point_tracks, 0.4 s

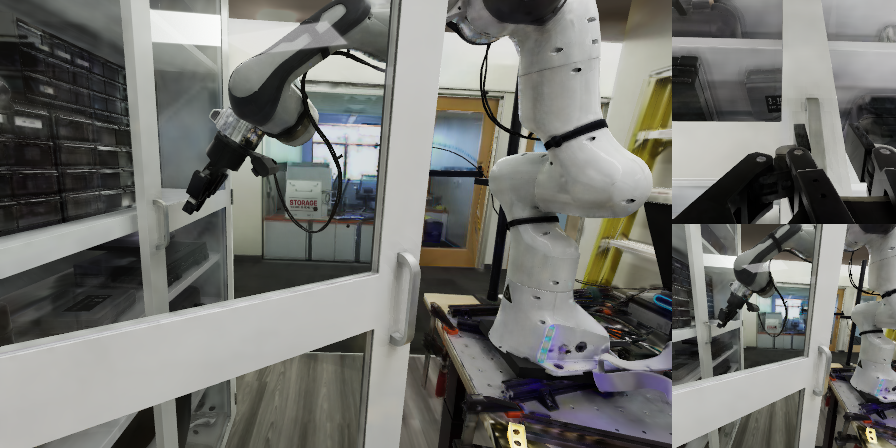R -305 -38 642, -58 80 15, 4 21 -98, 31. Camera 126, 5 -98 -20
0: (222.6, 159.6, 0.624)
1: (198.0, 204.6, 0.667)
2: (187.7, 208.3, 0.617)

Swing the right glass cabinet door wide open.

0: (204.1, 168.7, 0.625)
1: (182.5, 214.3, 0.668)
2: (171.1, 218.6, 0.618)
